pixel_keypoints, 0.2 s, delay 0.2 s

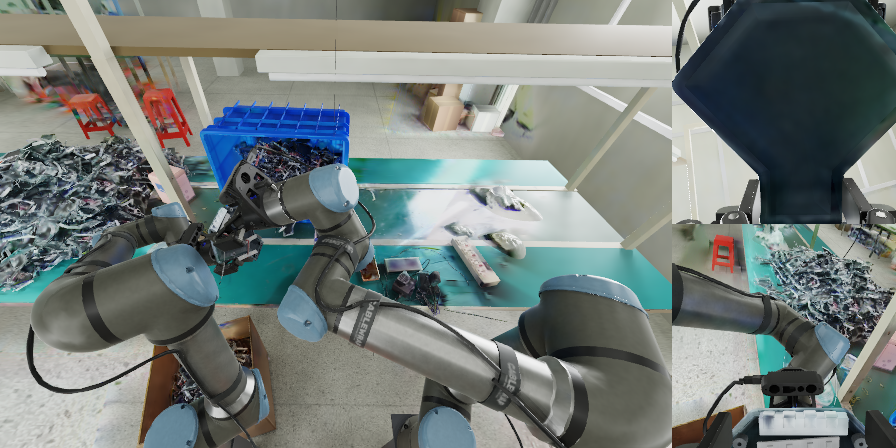R -251 -8 573, -84 14 52, 18 -83 52, 86. L -208 59 667, 86 -12 -49, -18 83 -53, 56. Camera 967, 1 -70 -71

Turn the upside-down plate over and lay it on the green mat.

R422479502379507529389479477 L386540500415544516419526485
